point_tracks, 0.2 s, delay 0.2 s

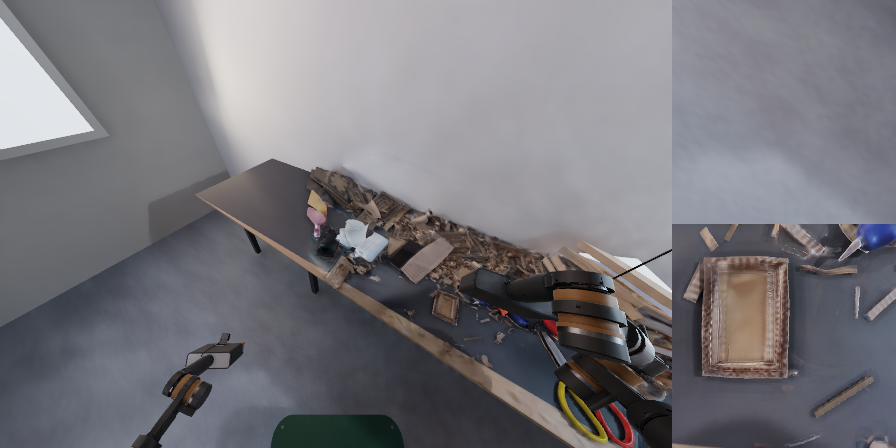R 384 196 501, 19 42 89, 88 33 -35, 72. L -415 482 753, 0 25 97, 100 -2 1, 72. Base. Camera 640, 0 -73 -69
0: (508.0, 293.3, 0.394)
1: (460.9, 289.8, 0.517)
2: (500.4, 305.9, 0.485)
10: (213.6, 357.1, 0.637)
11: (243.9, 343.9, 0.754)
12: (220.9, 344.4, 0.753)
base: (0.000, 0.000, 0.000)

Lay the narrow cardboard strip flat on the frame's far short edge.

0: (505.5, 298.3, 0.409)
1: (461.1, 294.2, 0.531)
2: (497.6, 317.4, 0.492)
10: (213.5, 357.1, 0.637)
11: (243.9, 344.0, 0.753)
12: (220.8, 344.5, 0.753)
